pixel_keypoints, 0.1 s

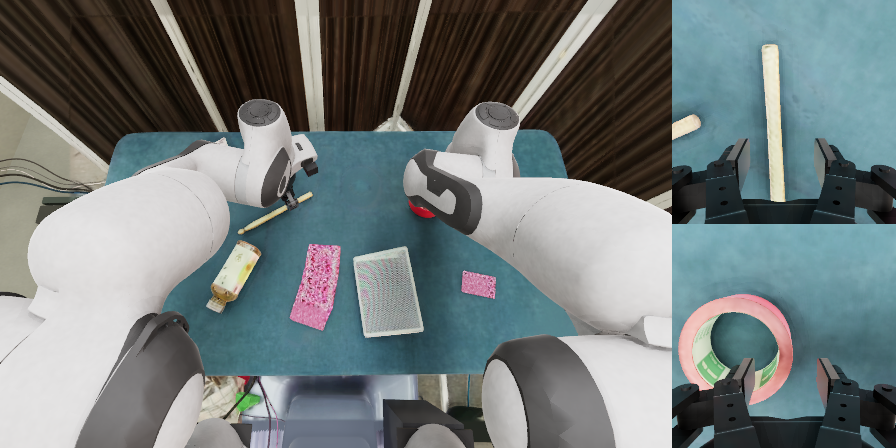R 260 -58 820, 0 36 93, -1 93 -36, 44. L -131 -71 838, -1 35 94, 49 82 -30, 45. Camera 846, 0 -35 -94

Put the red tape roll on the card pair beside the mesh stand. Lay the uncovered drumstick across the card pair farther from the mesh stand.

R616432500599450500602483500 L441427508455474508443445507
